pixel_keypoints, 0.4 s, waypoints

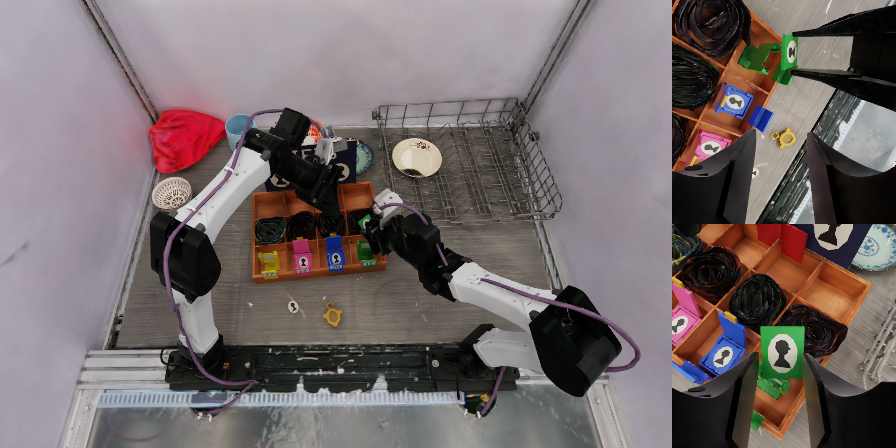R 84 6 942, -58 -47 67, 77 -59 25, 33. L -10 -36 897, 72 37 59, 52 28 -80, 38. Camera 978, -2 -50 -87

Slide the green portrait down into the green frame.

R558548500519503480526495472 L458449506504487504494479499
